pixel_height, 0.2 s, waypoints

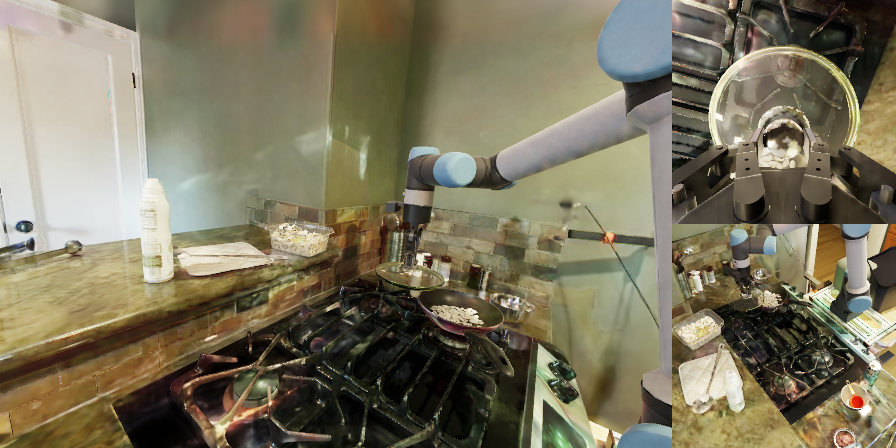R 228 226 734, 0 100 -1, 40 1 92, 40. Camera 414, 1 19 98, 100 -7 0

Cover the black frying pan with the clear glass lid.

R450272178500500500460
